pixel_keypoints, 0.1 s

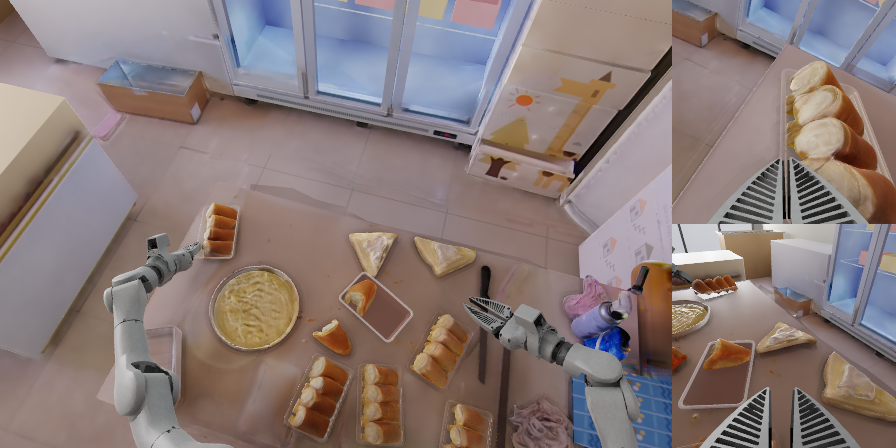R 371 221 1143, -60 -30 74, 72 -61 34, 19. L -466 73 1403, 21 -28 93, 94 -18 -27, 3. Camera 1294, 0 -49 -87

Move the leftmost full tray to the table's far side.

R674651500629629499640612501 L342551502364531503362532501
